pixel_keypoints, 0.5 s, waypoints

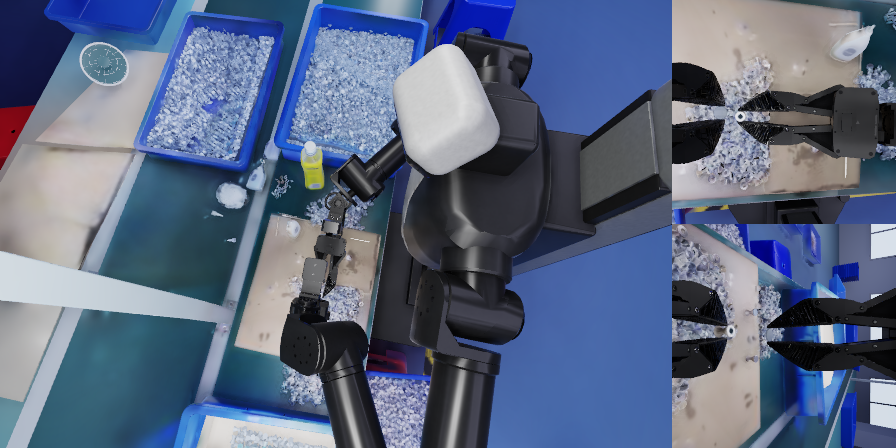R -42 193 960, -21 98 4, -97 -22 8, 12. L -53 203 898, 6 2 100, 98 18 -6, 13. Camera 1047, 0 -30 -95

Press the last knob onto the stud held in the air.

R491542490486607489480604488 L474631500484616500476615500
